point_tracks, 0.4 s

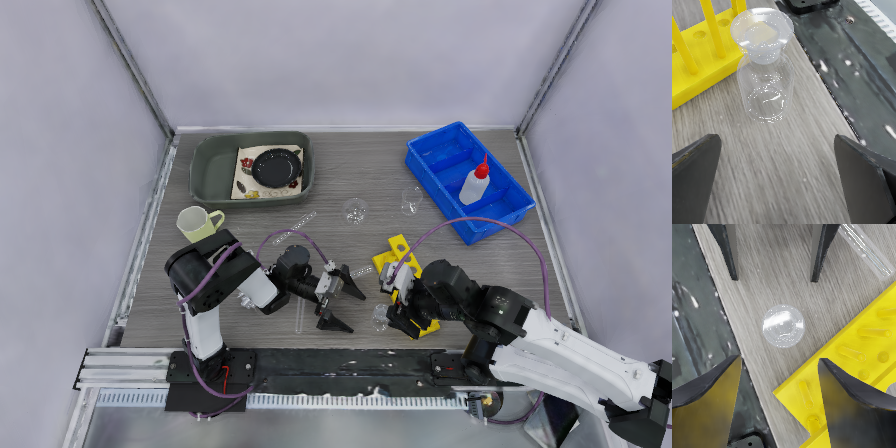R 129 186 831, -68 12 73, 36 -81 46, 55. L 46 211 927, 92 38 -7, -36 79 -49, 80. Camera 951, -2 -51 -86
0: (444.9, 313.0, 0.744)
1: (390.7, 326.6, 0.814)
2: (400.7, 294.5, 0.849)
10: (309.4, 292.5, 0.935)
11: (348.1, 331.4, 0.902)
12: (362.2, 293.6, 0.952)

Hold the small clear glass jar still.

0: (434.4, 313.7, 0.774)
1: (382.5, 326.5, 0.843)
2: (392.3, 295.5, 0.878)
10: (326.2, 298.4, 0.943)
11: (366.3, 335.9, 0.911)
12: (378.2, 297.8, 0.960)
